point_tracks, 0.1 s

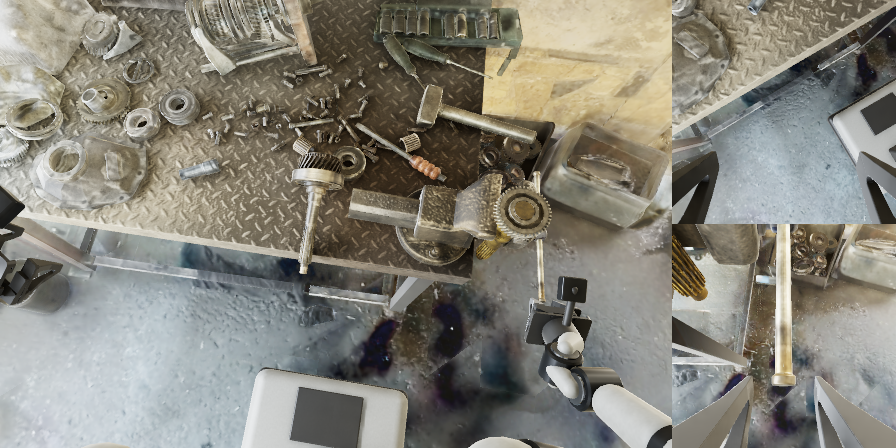R 404 158 957, 9 -38 92, 99 12 -4, 39. L -456 40 743, 32 -7 95, 77 60 -21, 88. Camera 1000, 0 -34 -94
0: (564.2, 341.9, 0.846)
1: (527.9, 303.1, 0.958)
2: (558.5, 306.9, 0.956)
10: (-48.9, 262.4, 0.630)
11: (58.2, 272.7, 0.732)
12: (12.2, 229.2, 0.754)

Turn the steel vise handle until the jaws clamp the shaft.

0: (561.7, 337.4, 0.856)
1: (525.8, 298.8, 0.967)
2: (556.8, 302.9, 0.965)
10: (-48.9, 262.2, 0.630)
11: (58.7, 273.1, 0.732)
12: (11.9, 228.7, 0.755)
